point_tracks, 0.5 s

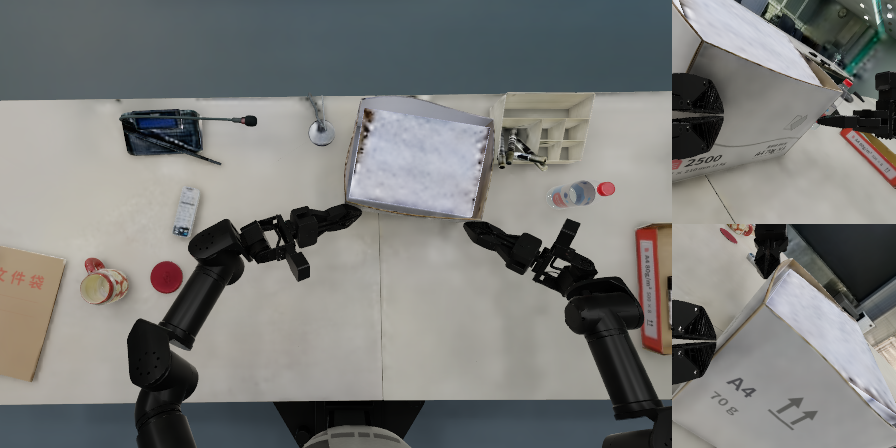R 321 6 1026, -79 -45 41, 61 -55 57, 0. L 52 -27 1022, 91 -25 32, -5 71 71, 0. Camera 1172, -1 -3 -100
0: (516.0, 249.8, 0.977)
1: (466.4, 228.6, 1.021)
2: (469.9, 224.0, 1.032)
10: (311.1, 225.3, 0.983)
11: (357.0, 215.7, 1.029)
12: (357.7, 209.7, 1.015)

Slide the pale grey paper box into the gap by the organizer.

0: (520.1, 240.5, 0.966)
1: (470.4, 218.4, 1.010)
2: (474.1, 213.8, 1.021)
10: (312.4, 221.8, 0.981)
11: (358.2, 211.7, 1.026)
12: (358.8, 205.6, 1.012)
